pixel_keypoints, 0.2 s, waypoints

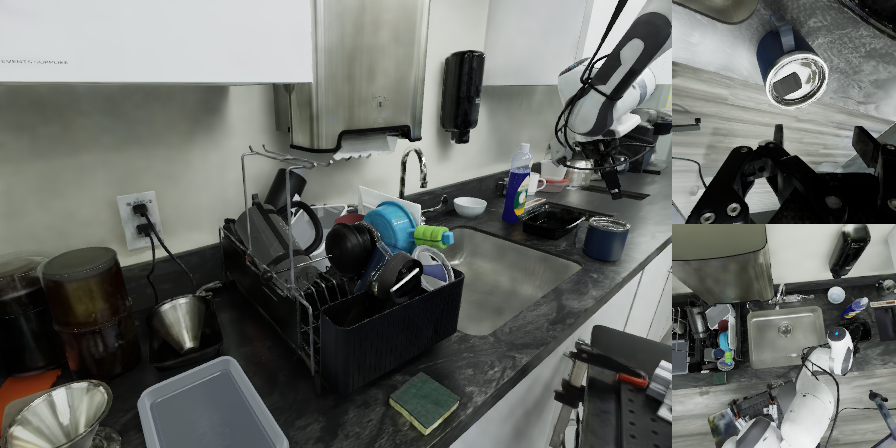R 725 -88 933, 51 80 31, 42 -55 73, 70. Camera 446, -1 -94 -35

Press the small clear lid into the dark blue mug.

R763391505778461507774439501
